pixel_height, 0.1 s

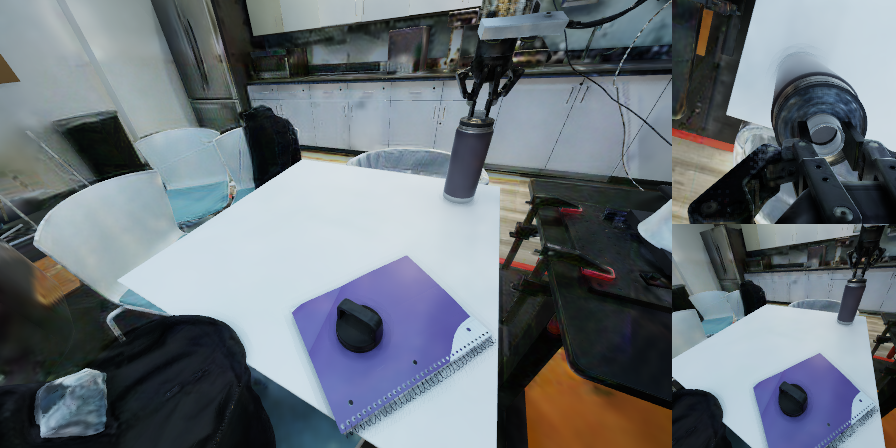R 340 158 648, 1 100 0, -98 1 18, 30. Camera 400, -4 59 81, 100 7 0

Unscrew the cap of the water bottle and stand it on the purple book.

R481114237499459499471
